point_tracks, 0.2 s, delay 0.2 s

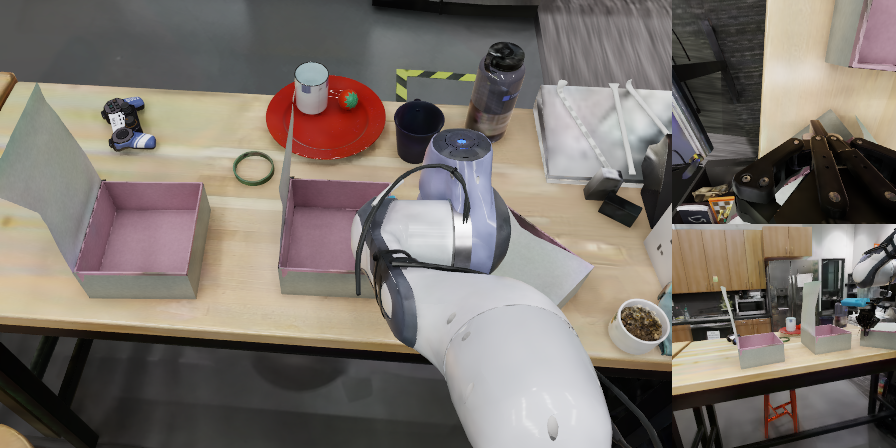R 158 105 990, 2 60 80, -3 -80 60, 0. Camera 941, 0 -58 -81
0: (440.6, 246.4, 0.893)
1: (432.4, 292.9, 0.984)
2: (430.9, 282.4, 0.996)

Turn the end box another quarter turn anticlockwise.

0: (480.4, 279.7, 0.850)
1: (466.2, 323.8, 0.942)
2: (464.1, 312.4, 0.953)
